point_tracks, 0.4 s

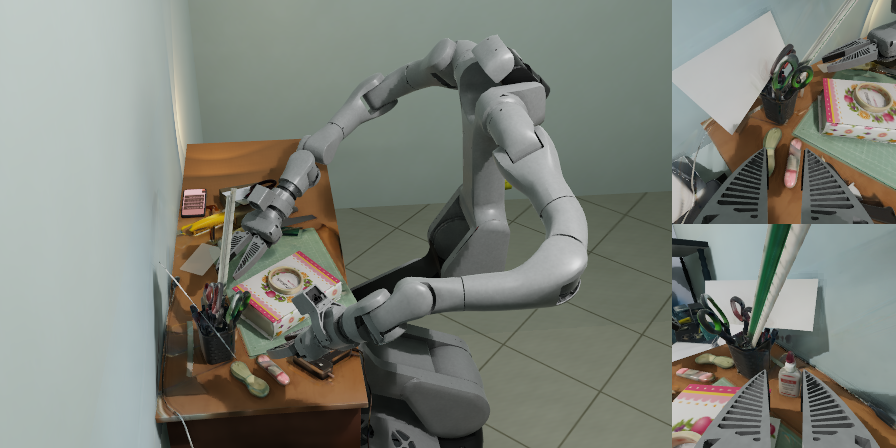R -255 110 1869, -52 75 -40, -82 -32 47, 43. L -115 258 1646, -58 28 76, 63 -44 64, 47. Camera 1261, 0 -83 -56
0: (257.4, 231.8, 1.918)
1: (239.4, 274.3, 1.855)
2: (219.4, 265.2, 1.884)
10: (313.1, 336.2, 1.555)
11: (292.0, 337.7, 1.668)
12: (270.7, 354.7, 1.625)

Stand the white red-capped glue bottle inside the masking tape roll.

0: (248.5, 240.1, 1.915)
1: (230.5, 282.7, 1.849)
2: (210.1, 273.5, 1.879)
10: (313.1, 336.0, 1.555)
11: (292.2, 337.4, 1.668)
12: (270.4, 354.8, 1.625)
